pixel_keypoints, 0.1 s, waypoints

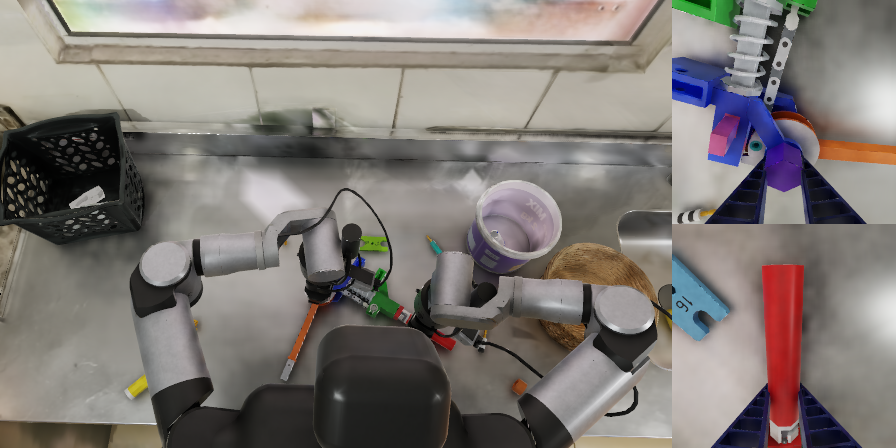R 184 226 1164, 0 41 91, -53 78 -35, 24. L -32 143 1166, 3 41 91, -24 89 -39, 28. Camera 1181, 1 -40 -92

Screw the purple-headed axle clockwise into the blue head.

R590629499584644496579655503 L483568500482614497490574503
